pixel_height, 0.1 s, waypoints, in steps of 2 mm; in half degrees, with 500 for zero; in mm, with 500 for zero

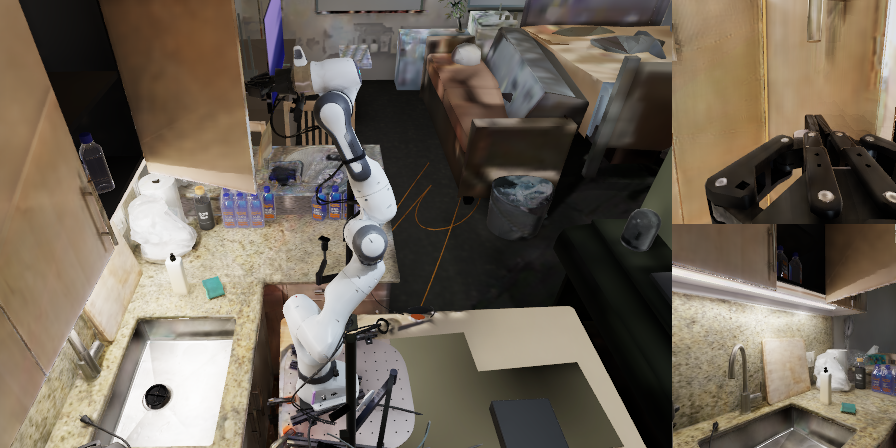R -276 560 1306, -99 16 5, -5 0 -100, 1. Camera 1626, 0 63 78, 100 0 0

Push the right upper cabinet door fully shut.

R227092539499502502499
